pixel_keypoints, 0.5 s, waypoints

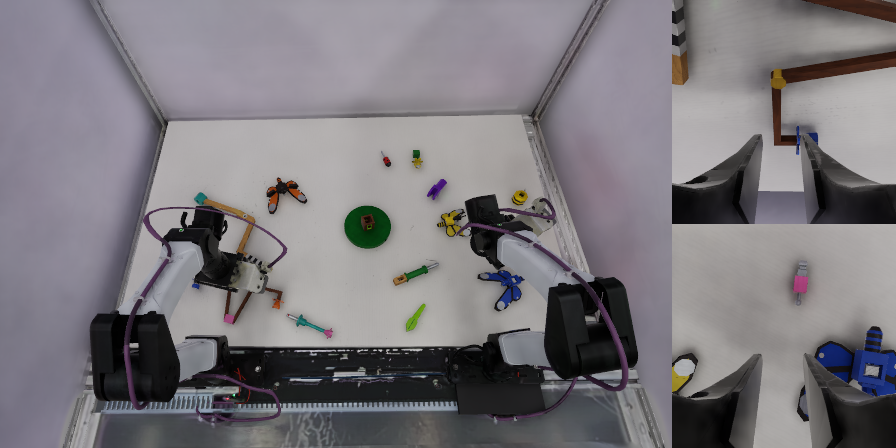R 399 65 983, 64 3 77, 46 79 -41, 33. L -287 122 977, 6 39 92, -23 90 -36, 28. Camera 968, -3 -48 -88

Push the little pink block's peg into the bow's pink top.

R652538513665526509679557504 L364550504378587503385560504
